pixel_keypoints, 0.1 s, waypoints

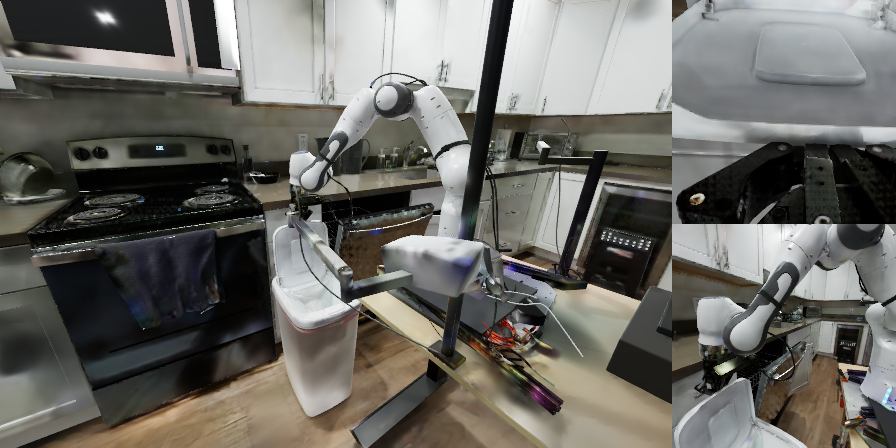R -172 16 1240, -7 90 44, -86 17 -49, 0. Camera 323, 0 -94 -34

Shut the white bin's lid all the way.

R467473470468510469464511469
